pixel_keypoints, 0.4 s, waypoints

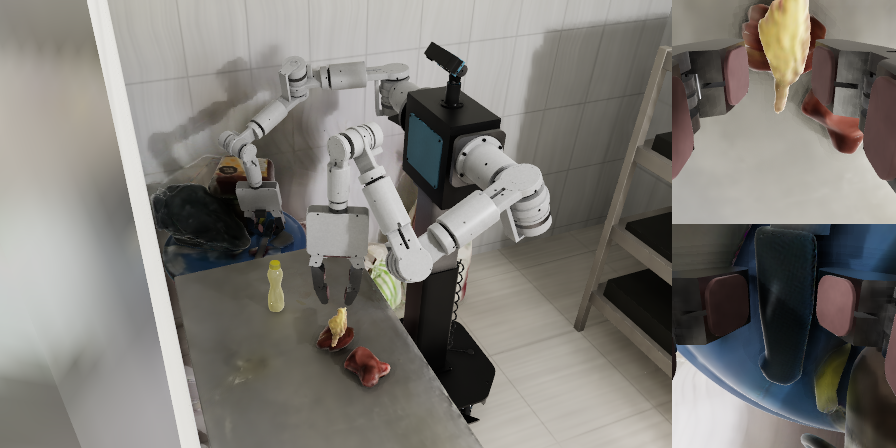R -273 33 2384, 6 62 78, -99 -3 10, 31. L 2 202 1603, -2 84 54, 100 6 -6, 53. Camera 1232, 0 -83 -56

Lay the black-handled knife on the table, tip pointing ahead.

R428482498437510498427510498 L502558500512612500489610500
